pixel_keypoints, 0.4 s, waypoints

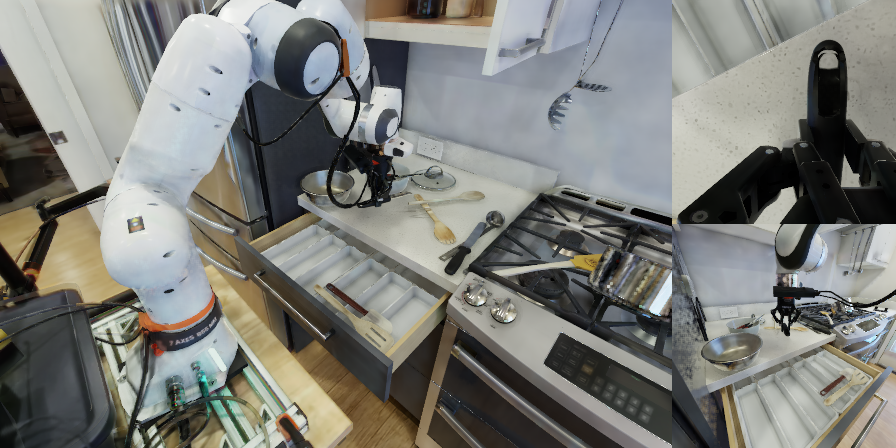R 129 -73 1054, -2 83 55, -31 -53 79, 27. Camera 637, -2 -82 -58

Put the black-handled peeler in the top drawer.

R496412393496473406492469385
